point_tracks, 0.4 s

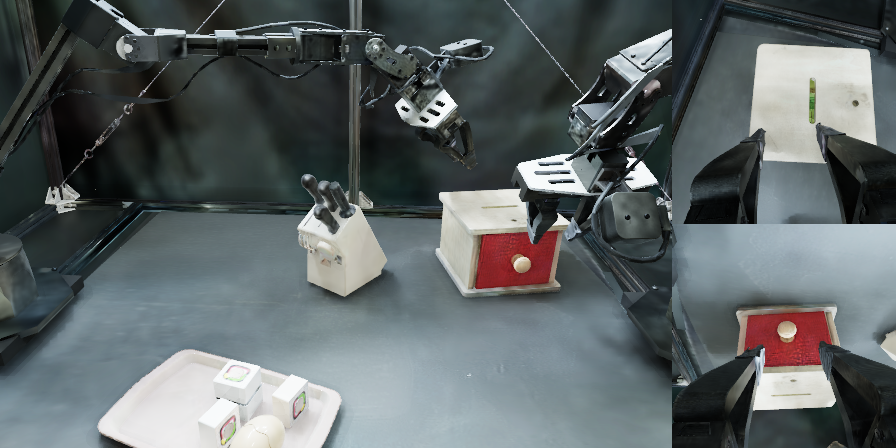R 273 13 685, -5 71 70, -99 4 -11, 39. L 190 -100 820, 68 59 44, 24 38 -89, 40. Camera 416, 0 -92 -40
0: (589.8, 158.2, 0.601)
1: (576.2, 233.6, 0.688)
2: (531.5, 235.7, 0.681)
10: (413.1, 102.0, 0.768)
11: (471.6, 162.8, 0.794)
12: (453.6, 151.9, 0.847)

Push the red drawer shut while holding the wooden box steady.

0: (589.8, 158.2, 0.601)
1: (576.4, 233.6, 0.688)
2: (531.1, 235.7, 0.681)
10: (411.9, 97.8, 0.766)
11: (471.1, 158.5, 0.791)
12: (453.1, 147.9, 0.845)
